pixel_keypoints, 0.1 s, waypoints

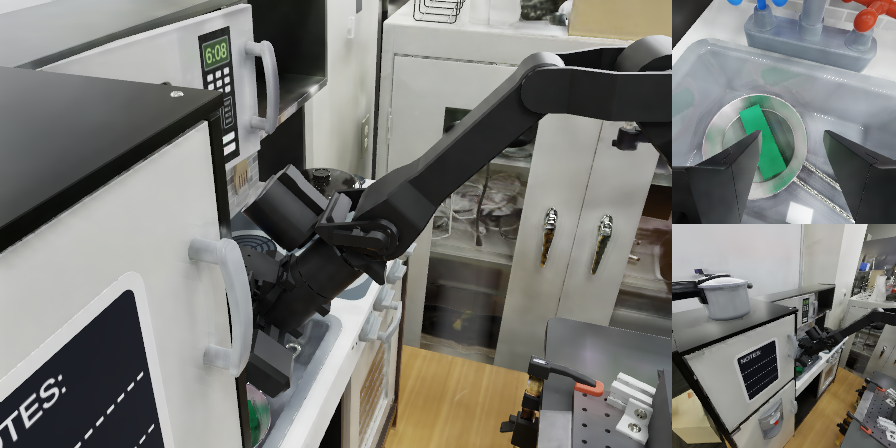R -116 143 679, -68 62 39, 4 -50 86, 49. Camera 477, 0 -87 -50

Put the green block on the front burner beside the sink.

R431642453361780459371712456
